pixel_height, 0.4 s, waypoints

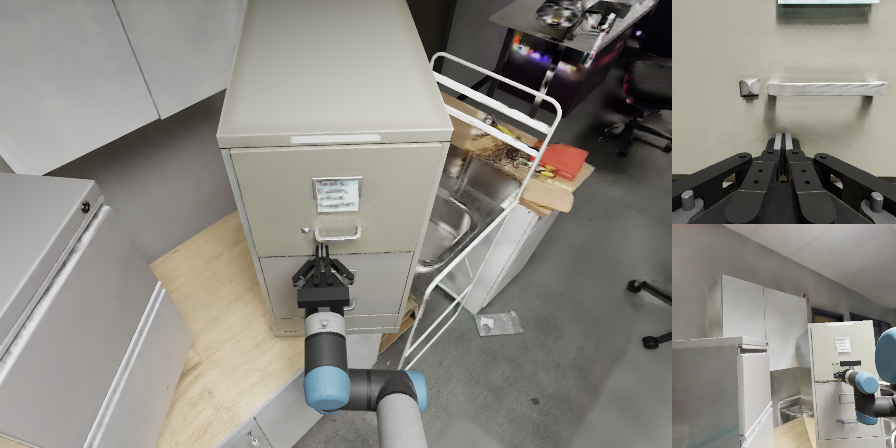R -29 697 493, -5 0 100, 100 0 5, 1. Camera 1177, 0 77 63, 100 0 0

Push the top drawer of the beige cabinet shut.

R322250481500500500499
